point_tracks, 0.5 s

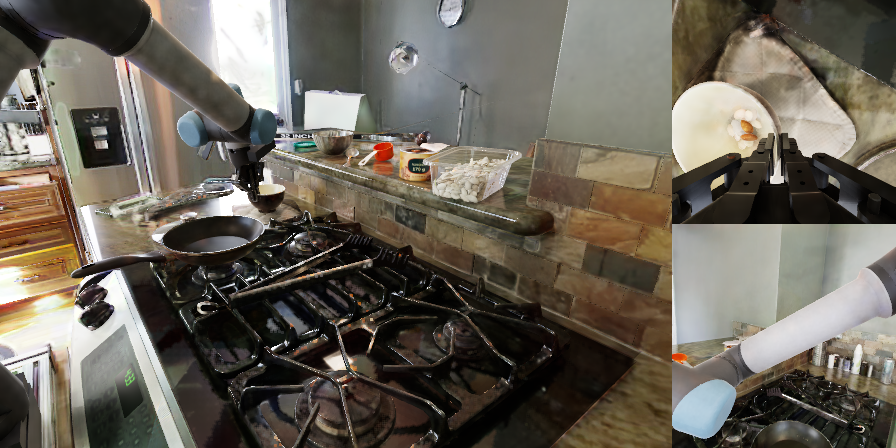R -232 -85 1126, 12 82 56, -41 56 -72, 5. Camera 392, -1 -94 -35
0: (243.8, 155.6, 1.058)
1: (257.0, 192.0, 1.135)
2: (252.1, 196.4, 1.117)

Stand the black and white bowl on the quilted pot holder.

0: (244.1, 158.4, 1.060)
1: (259.5, 192.4, 1.146)
2: (249.9, 201.3, 1.109)
